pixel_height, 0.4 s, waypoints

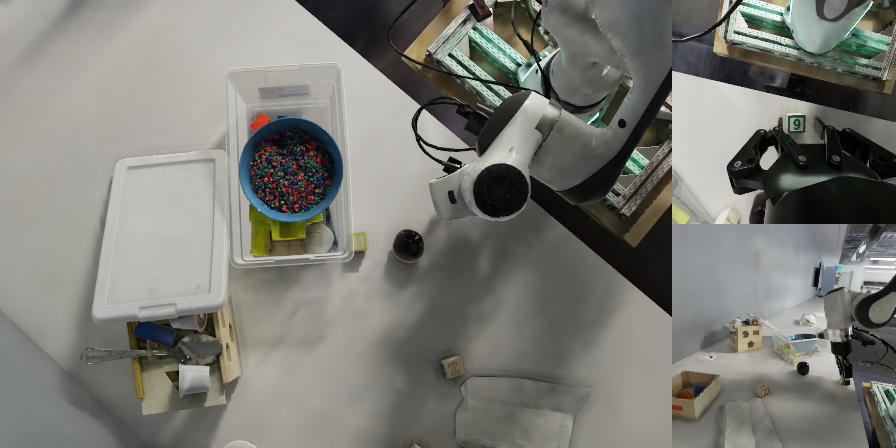R 259 1179 231, 14 97 22, 88 -2 -47, 58. Camera 1204, 0 99 13, 100 0 0

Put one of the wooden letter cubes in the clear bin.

R478180021501500501501
